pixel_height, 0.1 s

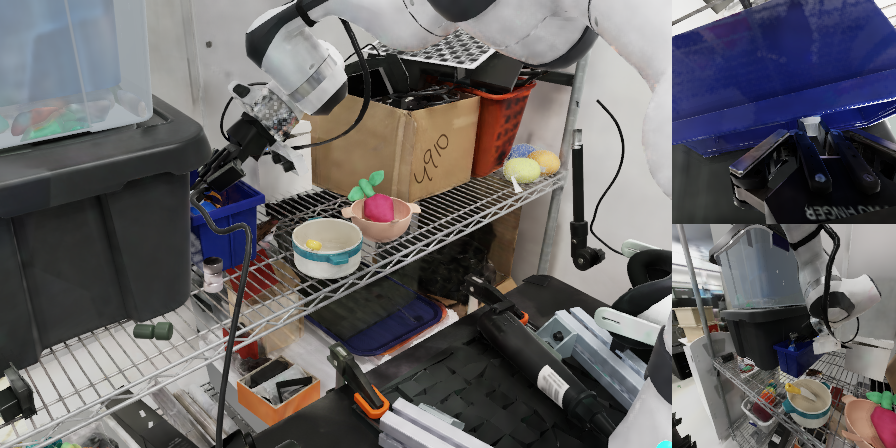R -245 421 895, -68 60 -42, 42 -15 -89, 21. Camera 555, 0 47 88, 100 0 0

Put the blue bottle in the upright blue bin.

R195194135499500501479
